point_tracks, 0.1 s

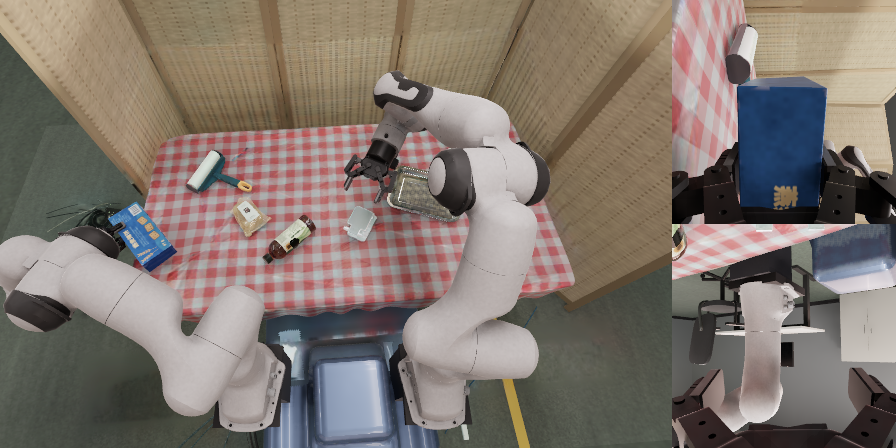R 70 -83 1052, -45 88 -14, 88 41 -23, 85. L -656 21 1161, 74 -60 30, 0 -46 -89, 46. Camera 1120, 0 -47 -88
0: (379.4, 157.5, 1.068)
1: (344.4, 187.1, 1.064)
2: (378.0, 201.7, 1.040)
10: (87.7, 255.0, 1.124)
11: (118.8, 226.1, 1.132)
12: (129.5, 235.5, 1.190)

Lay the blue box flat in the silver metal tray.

0: (379.3, 157.5, 1.069)
1: (344.3, 187.0, 1.064)
2: (378.0, 201.7, 1.040)
10: (91.2, 248.9, 1.098)
11: (124.4, 221.4, 1.102)
12: (134.9, 231.1, 1.161)
